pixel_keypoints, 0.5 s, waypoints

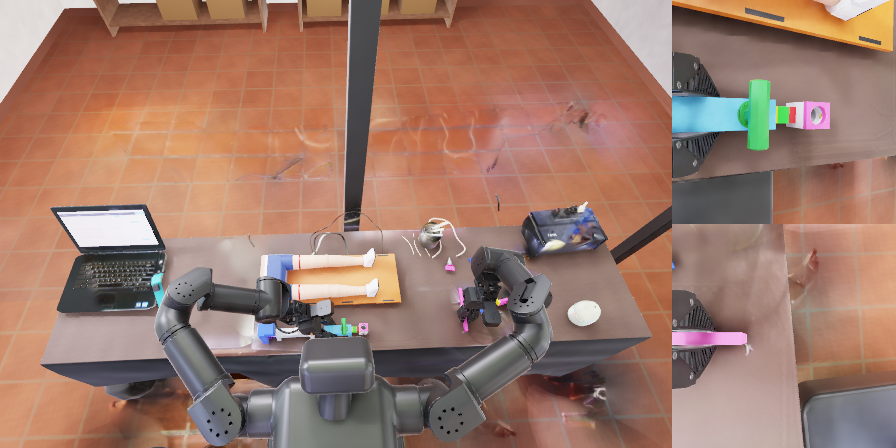R 478 350 1344, 0 67 74, -100 -3 2, 12. L -13 387 1313, 50 45 74, 5 84 -54, 30. Camera 1339, 0 -54 -84

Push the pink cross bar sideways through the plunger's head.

R639614488633640489627639489 L479647500497668502496651498
